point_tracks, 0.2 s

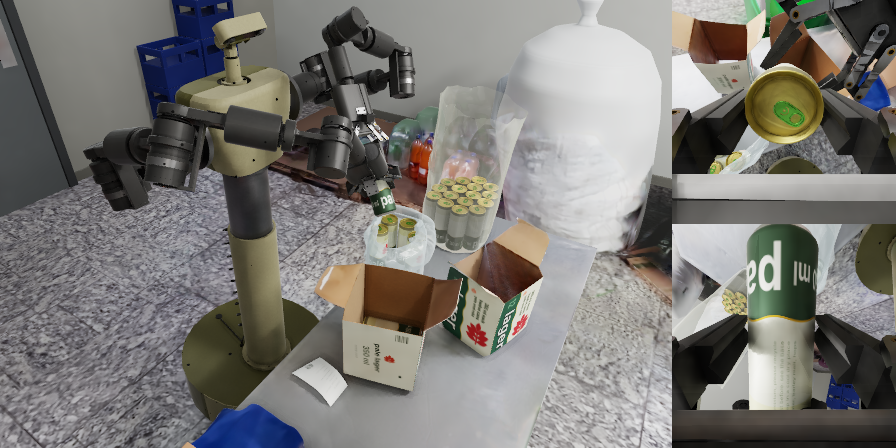R 105 -89 1160, 30 26 92, -93 30 22, 56. L 87 -152 1172, 29 96 -4, -82 22 -53, 54. Camera 982, 0 -83 -56
0: (366.3, 170.5, 1.050)
1: (392.8, 183.3, 1.152)
2: (363.8, 192.9, 1.169)
10: (357.0, 118.1, 1.178)
11: (359.2, 165.7, 1.153)
12: (382.2, 161.2, 1.192)

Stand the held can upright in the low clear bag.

0: (367.2, 170.8, 1.048)
1: (390.5, 184.6, 1.152)
2: (367.2, 192.3, 1.165)
10: (357.0, 118.1, 1.178)
11: (361.3, 165.3, 1.156)
12: (380.2, 161.6, 1.189)
